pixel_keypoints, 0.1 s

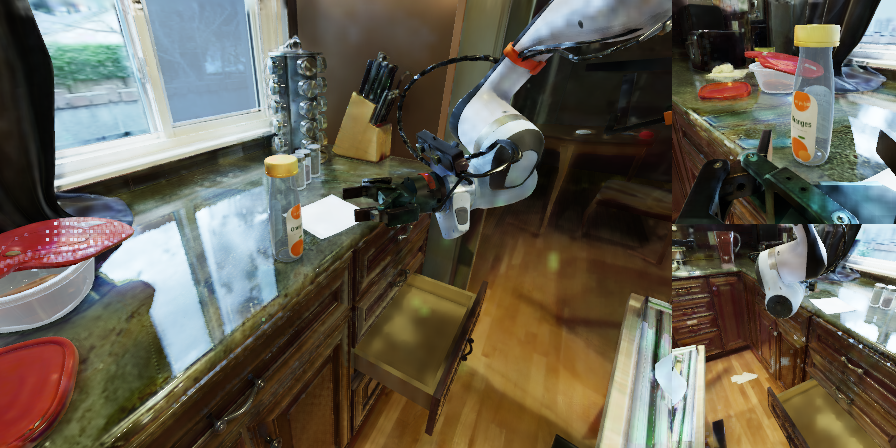R 20 -35 557, -98 14 -14, -19 -47 86, 88. Camera 338, 0 -87 -48

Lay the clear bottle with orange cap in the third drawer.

R561460496503493500492455492
